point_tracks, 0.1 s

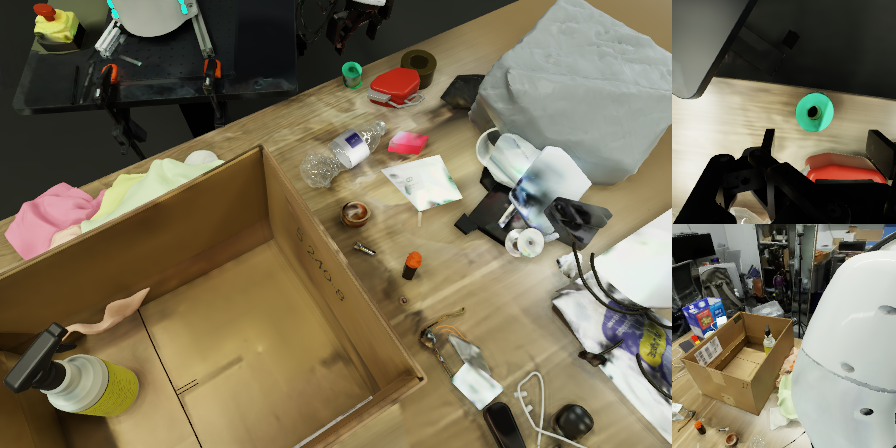R 39 -376 899, -12 37 92, 79 -52 31, 75. Camera 739, 0 -46 -89
0: (365.4, -5.2, 0.788)
1: (336.6, 53.1, 0.884)
2: (372.3, 35.3, 0.914)

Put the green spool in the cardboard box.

0: (362.4, 21.9, 0.846)
1: (336.2, 73.4, 0.943)
2: (369.8, 55.8, 0.971)
